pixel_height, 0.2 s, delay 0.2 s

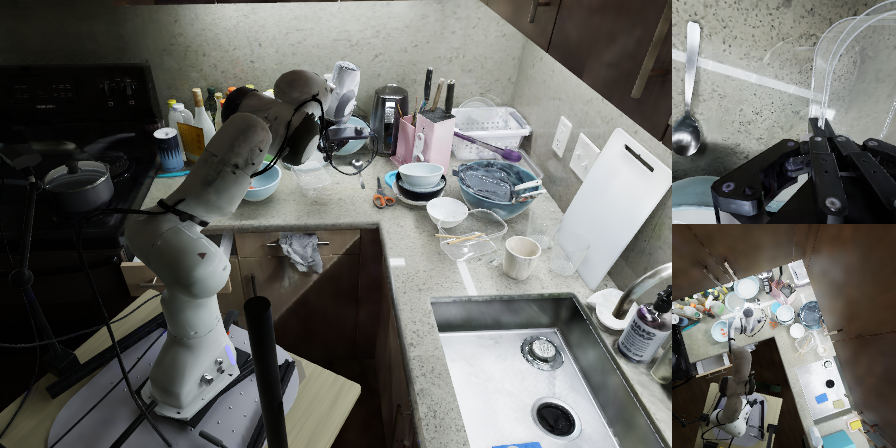R -32 801 1408, -19 97 15, -91 -12 -39, 4. Camera 919, 0 61 79, 100 0 0

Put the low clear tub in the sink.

R324155134497502504497
